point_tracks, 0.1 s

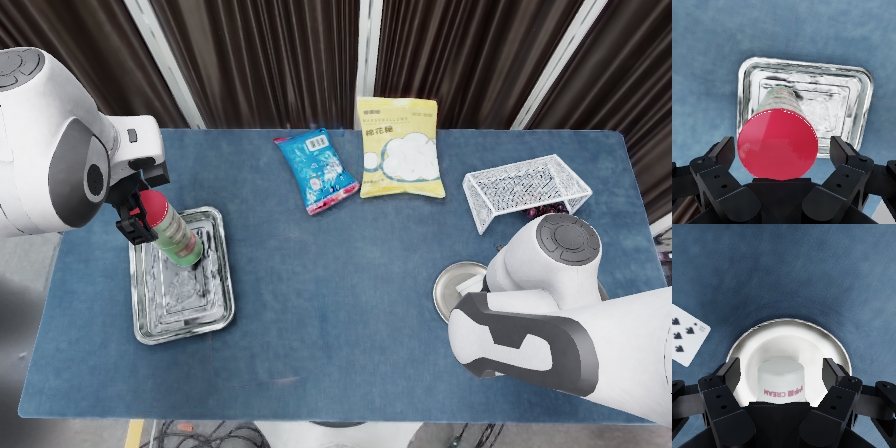R 268 141 819, 3 38 92, -90 41 -14, 72. L -304 -19 736, 2 39 92, 32 87 -38, 85. Camera 863, -2 -39 -92
0: (508.5, 286.1, 0.708)
1: (508.8, 292.4, 0.825)
2: (464.7, 314.8, 0.812)
10: (110.7, 175.3, 0.626)
11: (151.5, 241.0, 0.717)
12: (140.8, 184.6, 0.756)

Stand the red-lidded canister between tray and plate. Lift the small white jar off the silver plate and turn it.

0: (504.6, 285.6, 0.727)
1: (505.2, 291.6, 0.844)
2: (462.0, 313.7, 0.831)
10: (115.5, 179.2, 0.643)
11: (152.7, 231.6, 0.741)
12: (146.3, 197.2, 0.765)
